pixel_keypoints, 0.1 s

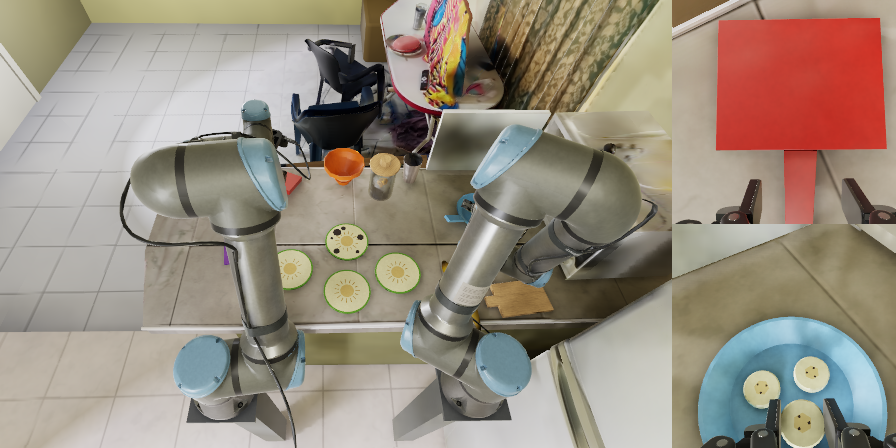R 474 -39 1190, 31 -2 95, 87 41 -27, 32. L -223 -123 1222, -1 56 83, 92 33 -21, 56. Camera 997, 1 -57 -82

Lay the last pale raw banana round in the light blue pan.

R647483505638480503651488506 L428407500445451499423439501
